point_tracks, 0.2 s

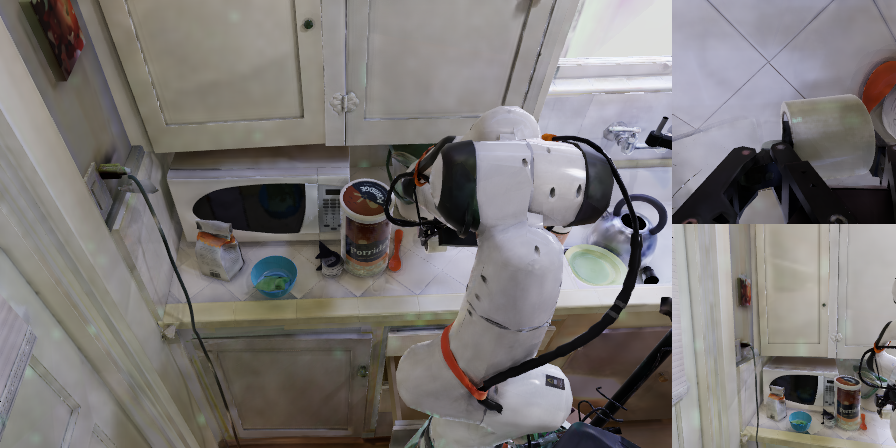R 253 45 1303, -19 51 84, -98 -6 -19, 51. Camera 1077, 0 -68 -73
0: (451.2, 217.3, 1.202)
1: (446.5, 242.2, 1.309)
2: (420.4, 240.8, 1.296)

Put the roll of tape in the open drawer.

0: (452.2, 229.0, 1.158)
1: (440.6, 254.8, 1.260)
2: (428.5, 254.1, 1.254)
